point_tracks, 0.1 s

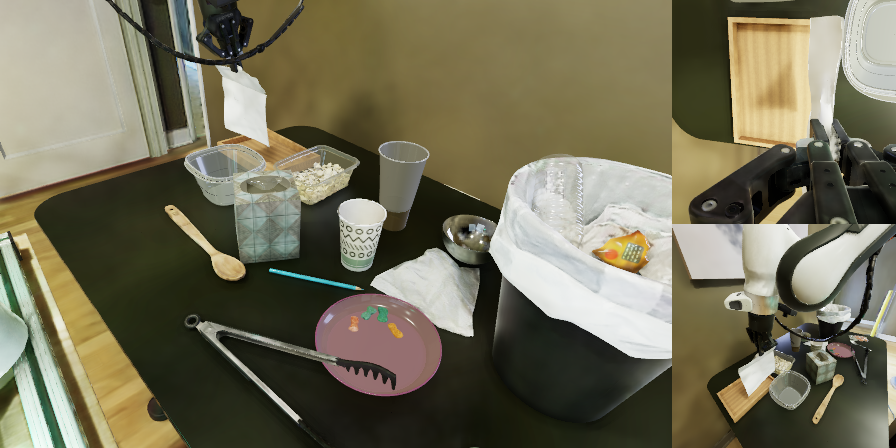R -220 -348 911, 12 71 69, -69 56 -45, 9. Camera 504, 5 -82 -57
0: (218.6, 6.6, 0.828)
1: (241.1, 62.8, 0.917)
2: (230.6, 67.9, 0.904)

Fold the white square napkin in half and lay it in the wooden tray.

0: (216.9, 0.6, 0.833)
1: (238.7, 57.3, 0.921)
2: (231.4, 60.9, 0.913)
